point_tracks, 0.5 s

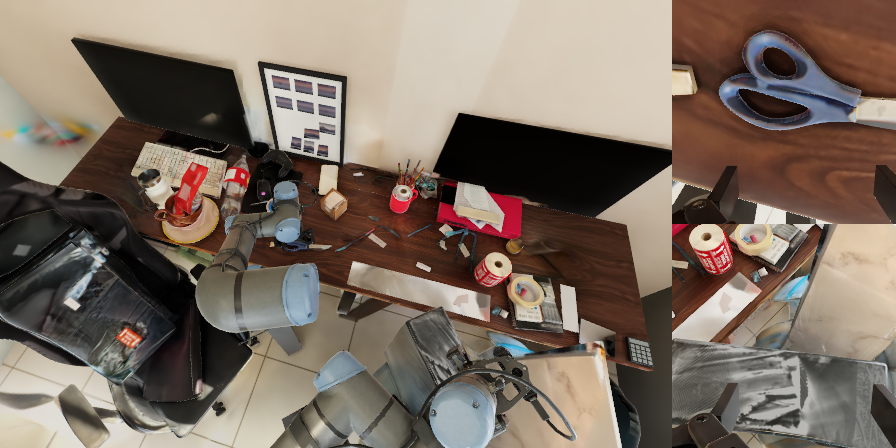R 299 324 682, 46 24 86, 44 77 -45, 88. L -154 100 1268, 2 67 74, 100 -8 5, 88. Camera 1194, 0 -50 -86
0: (473.8, 390.9, 0.579)
1: (463.6, 354.8, 0.706)
2: (496.7, 406.0, 0.658)
10: (292.6, 229.5, 1.179)
11: (310.1, 248.7, 1.271)
12: (282.3, 251.1, 1.265)

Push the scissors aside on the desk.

10: (292.9, 232.6, 1.198)
11: (307.5, 251.3, 1.289)
12: (285.5, 253.4, 1.285)
